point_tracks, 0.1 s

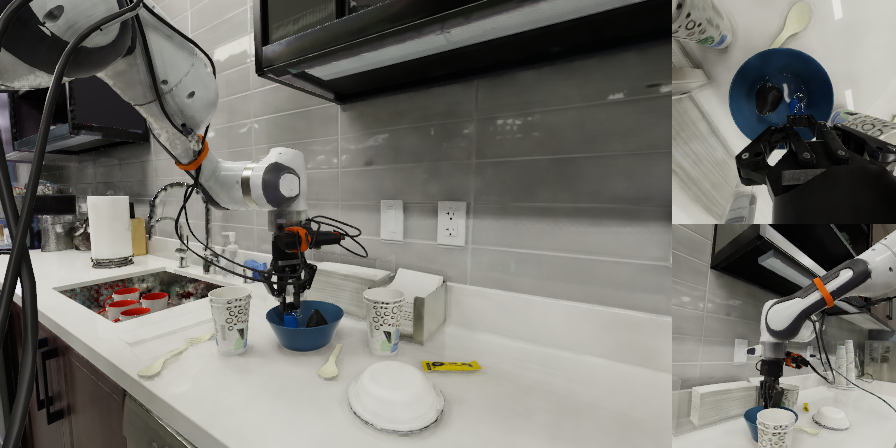R -105 185 745, 1 99 10, -82 6 -57, 32. Camera 342, 0 -100 -10
0: (288.8, 253.4, 0.733)
1: (299.9, 303.1, 0.760)
2: (279.5, 307.8, 0.730)

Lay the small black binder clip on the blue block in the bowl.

0: (288.7, 253.3, 0.733)
1: (303.9, 302.1, 0.766)
2: (274.7, 308.8, 0.724)
